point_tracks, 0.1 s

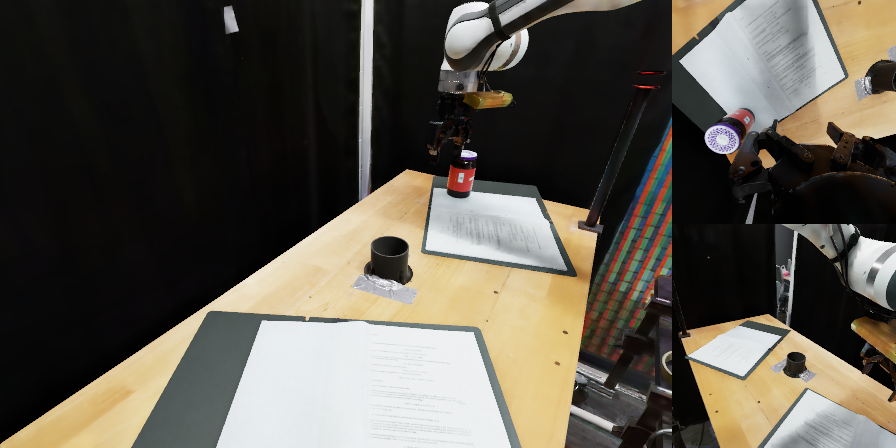R 281 -160 916, -3 90 44, -80 24 -55, 88. Camera 474, -1 -87 -50
0: (453.1, 113.8, 0.863)
1: (457.7, 159.1, 0.946)
2: (431.5, 165.2, 0.886)

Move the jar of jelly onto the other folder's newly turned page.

0: (461.3, 106.6, 0.886)
1: (461.9, 149.9, 0.977)
2: (440.2, 157.0, 0.911)
